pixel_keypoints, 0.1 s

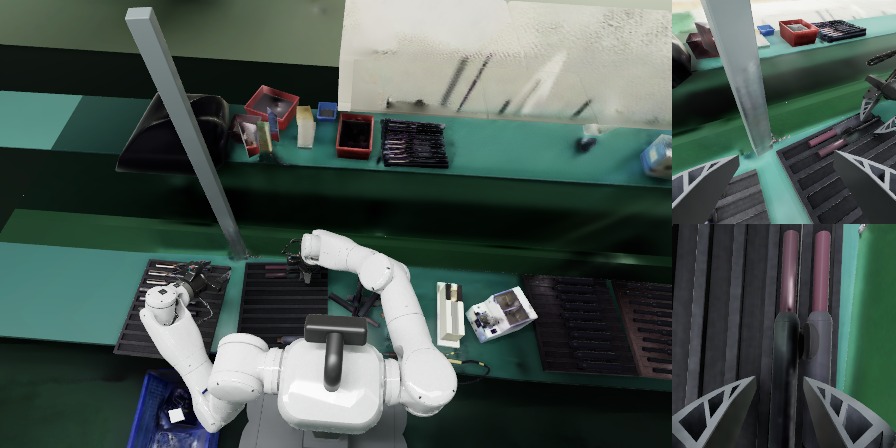R -125 187 1473, -28 45 85, -6 -89 46, 39. L -400 151 1290, 36 -32 88, 90 38 -22, 90. Camera 1423, 2 -52 -85

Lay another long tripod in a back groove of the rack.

R480549481475581481473555484
